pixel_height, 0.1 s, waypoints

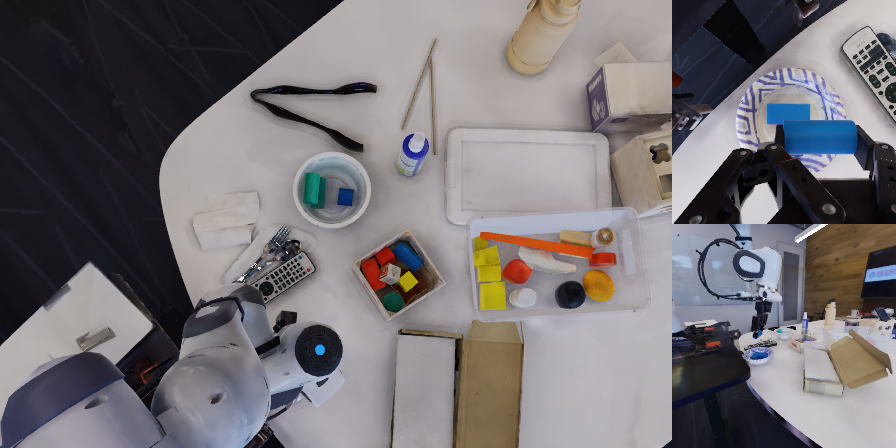R -108 1296 12, -26 97 -1, 7 3 100, 60. Camera 1428, 0 98 19, 100 0 0

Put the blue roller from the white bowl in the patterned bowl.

R278364064502500495460
